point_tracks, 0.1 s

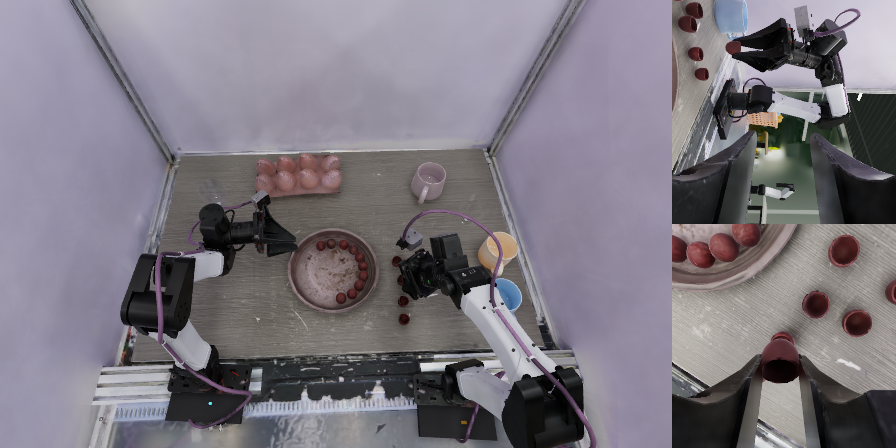R 192 157 936, -42 6 91, 80 -45 40, 30. L -111 43 890, 100 -7 5, 1 -53 -85, 46. Camera 1002, 0 -50 -86
0: (440.8, 289.0, 0.827)
1: (402.5, 289.0, 0.926)
2: (416.2, 279.2, 0.946)
10: (242.4, 245.1, 0.884)
11: (289.9, 234.7, 0.862)
12: (292.5, 247.6, 0.918)

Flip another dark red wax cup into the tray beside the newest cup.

0: (434.0, 287.6, 0.816)
1: (389.5, 281.4, 0.899)
2: (399.0, 271.8, 0.919)
10: (248.0, 244.2, 0.880)
11: (295.9, 235.5, 0.856)
12: (298.1, 248.1, 0.912)
